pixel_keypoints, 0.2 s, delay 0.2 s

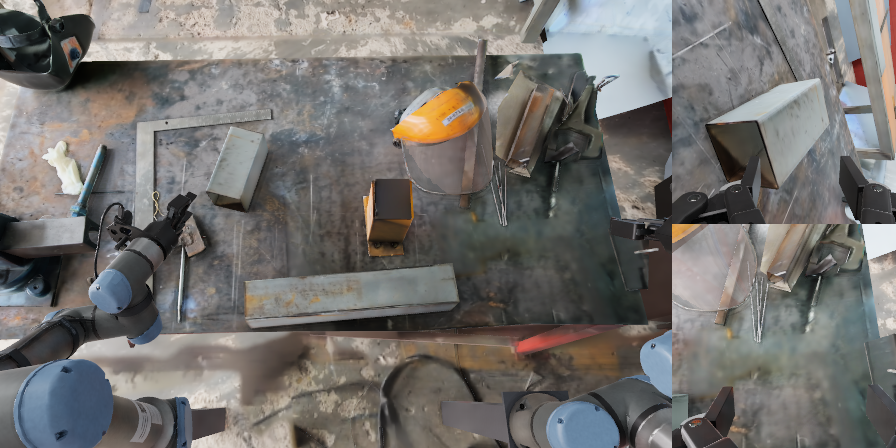R 553 -2 856, 0 -15 99, 100 1 0, 88. L -353 -46 1121, 25 -59 76, 37 -67 -64, 56. Camera 1226, 0 -34 -94

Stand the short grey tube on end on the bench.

L361519576379455563382484561
